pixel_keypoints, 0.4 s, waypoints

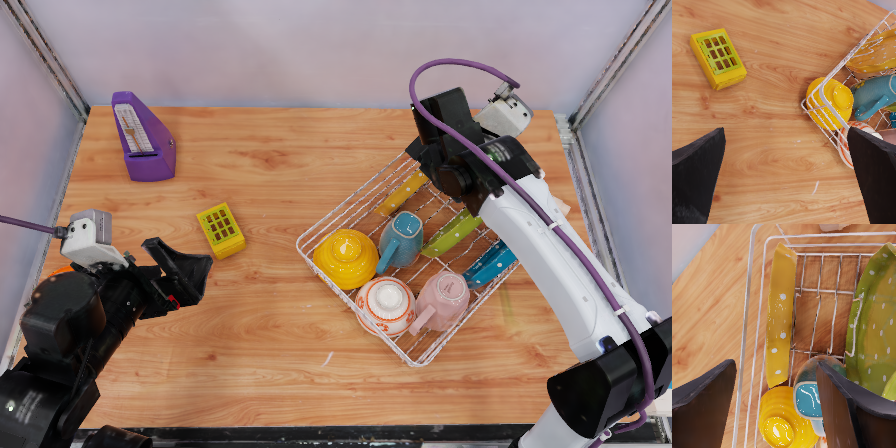R 169 -100 775, 26 -31 91, 72 69 3, 62. L -222 57 676, 22 -62 75, 89 -20 -42, 91. Camera 891, 2 -47 -88

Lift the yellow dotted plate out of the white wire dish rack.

R587430544582384540616437534 L296662500
